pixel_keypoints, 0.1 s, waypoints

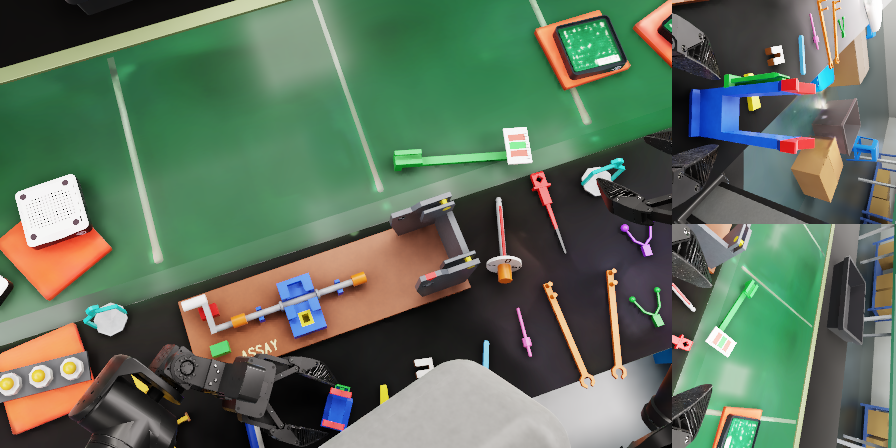R 383 -91 968, -55 -42 72, 76 -61 22, 92. L -9 280 1075, 84 34 42, -24 93 -28, 67. Camera 1142, 0 -29 -96

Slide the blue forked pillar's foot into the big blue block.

L430749503491824503506734504
